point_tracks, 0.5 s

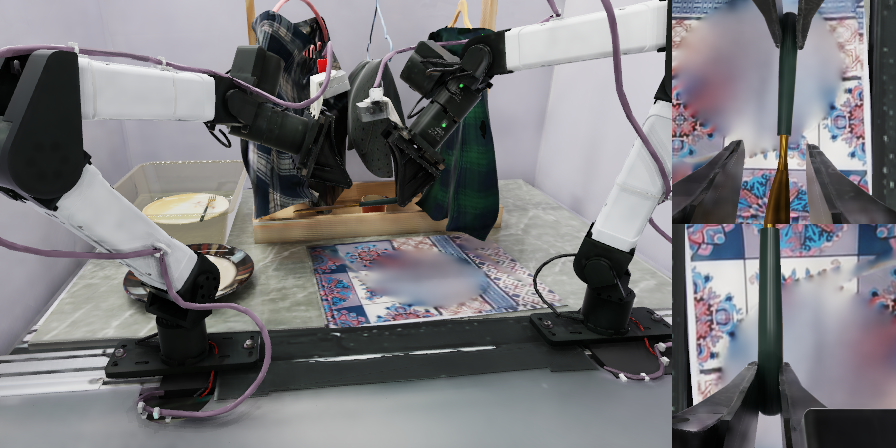R 106 -50 762, -64 75 19, -17 -38 91, 13. L 13 -79 737, 91 25 33, 21 40 -89, 33. Camera 439, 0 -92 -39
0: (450.7, 136.0, 0.739)
1: (403.6, 196.6, 0.748)
2: (397.7, 190.3, 0.777)
10: (271.9, 151.1, 0.698)
11: (348.2, 179.5, 0.713)
12: (340.6, 169.2, 0.761)

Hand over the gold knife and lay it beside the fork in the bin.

0: (450.7, 135.9, 0.739)
1: (402.4, 195.3, 0.753)
2: (398.8, 191.4, 0.771)
10: (274.9, 152.6, 0.700)
11: (351.4, 180.5, 0.711)
12: (344.4, 170.6, 0.760)
